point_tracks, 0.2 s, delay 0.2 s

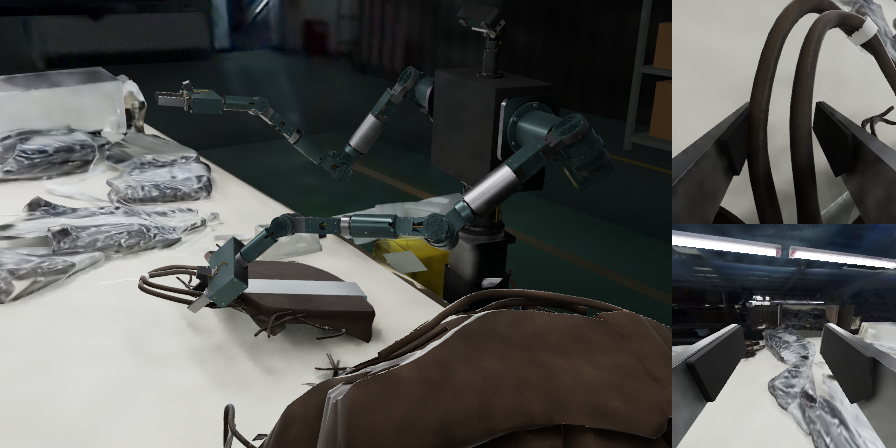R -482 -347 2069, -93 0 -36, -34 -33 88, 60. L -328 176 1737, -73 60 32, -12 -58 81, 45. Camera 894, 0 -94 -34
0: (205.0, 101.3, 2.112)
1: (163.8, 101.3, 2.034)
2: (160.0, 96.1, 2.104)
10: (230.5, 269.5, 1.698)
11: (195.6, 290.4, 1.763)
12: (194.7, 308.8, 1.711)

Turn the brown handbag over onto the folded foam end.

0: (205.0, 101.3, 2.112)
1: (163.7, 101.2, 2.034)
2: (160.0, 96.0, 2.105)
10: (230.3, 276.1, 1.705)
11: (196.9, 303.8, 1.755)
12: (196.9, 310.1, 1.738)
